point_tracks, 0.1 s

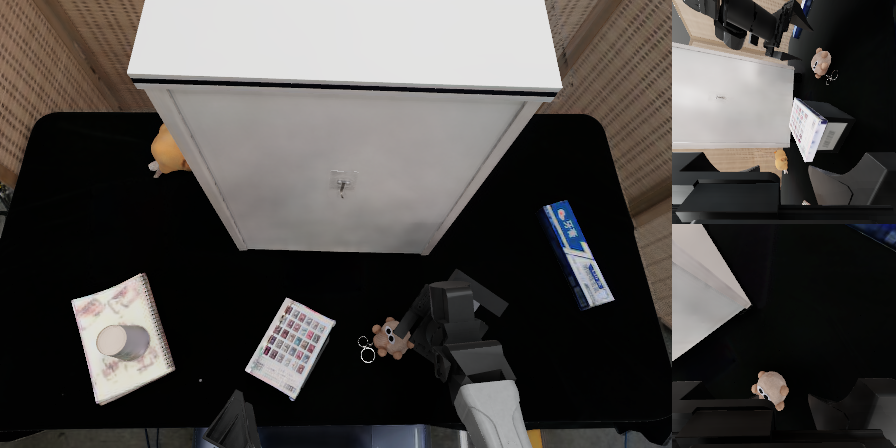R 154 211 794, 6 -2 100, 83 56 -4, 74. L -149 283 682, 42 -75 52, 3 58 82, 74. Camera 906, 3 -36 -93
0: (431.2, 361.9, 0.674)
1: (399.2, 325.0, 0.795)
2: (442.1, 354.6, 0.792)
10: (195.8, 485.7, 0.621)
11: (246.6, 411.6, 0.721)
12: (234.1, 397.1, 0.644)

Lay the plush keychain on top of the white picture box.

0: (426.4, 365.1, 0.671)
1: (397.7, 324.2, 0.792)
2: (437.9, 357.5, 0.789)
10: (168.7, 478.8, 0.611)
11: (223.2, 411.8, 0.721)
12: (213.9, 388.8, 0.653)
